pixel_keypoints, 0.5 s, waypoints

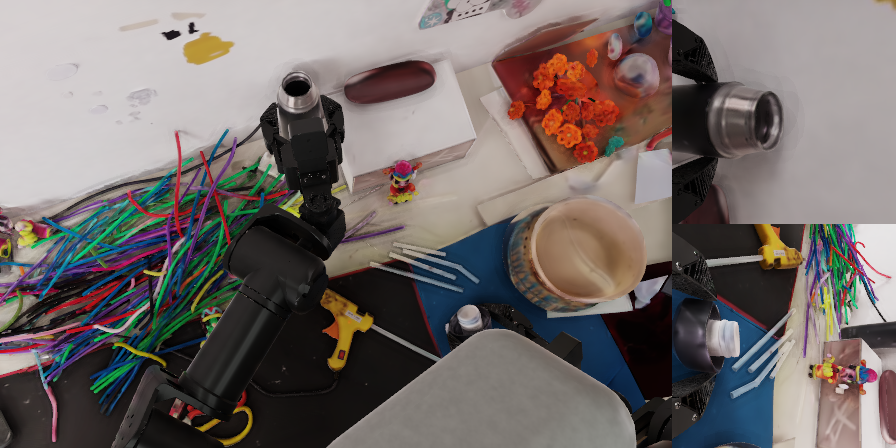R 215 162 974, -59 -43 69, 76 -59 28, 72. L -61 -200 950, -16 -80 58, 98 -17 5, 71. Camera 1004, 0 -26 -97

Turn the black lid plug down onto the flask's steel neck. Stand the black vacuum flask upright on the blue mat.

R686708499618657505638631492 L473398500476313498448320500
